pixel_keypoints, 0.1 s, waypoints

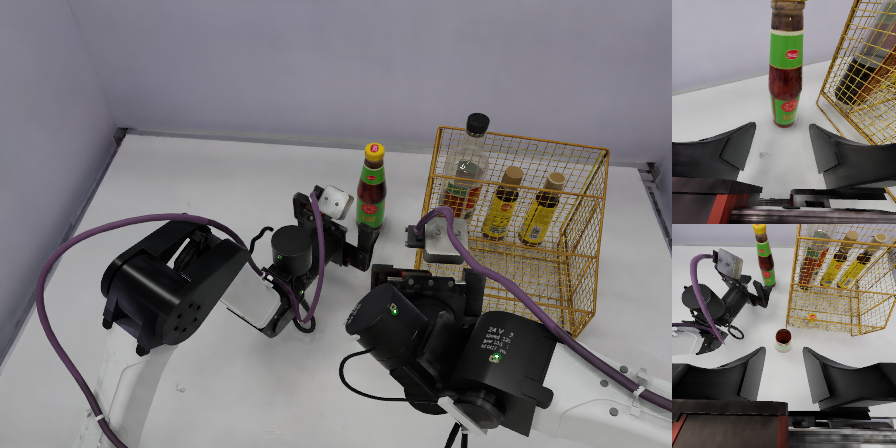R 101 103 648, 7 -37 93, 100 5 -6, 59. L 29 -3 935, 55 -63 55, 84 40 -37, 83. Camera 777, 0 -64 -77

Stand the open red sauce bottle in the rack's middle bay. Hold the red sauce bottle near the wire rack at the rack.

R590718499547625500616630499 L478563503543517502492476503
